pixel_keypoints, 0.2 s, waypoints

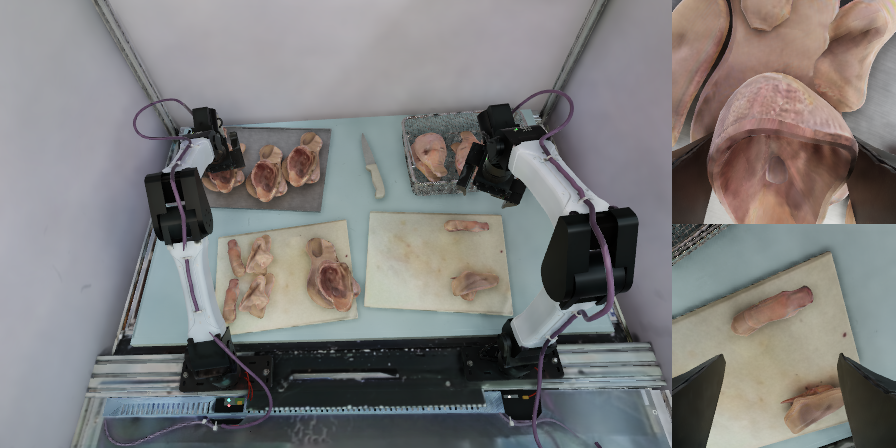R 345 -66 941, 25 15 96, 89 36 -29, 83. L -328 -158 1189, -14 -3 99, 96 -25 13, 83. Camera 931, -6 -53 -85

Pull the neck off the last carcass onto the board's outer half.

R655438500626445501673470499 L383417502406414502368427501
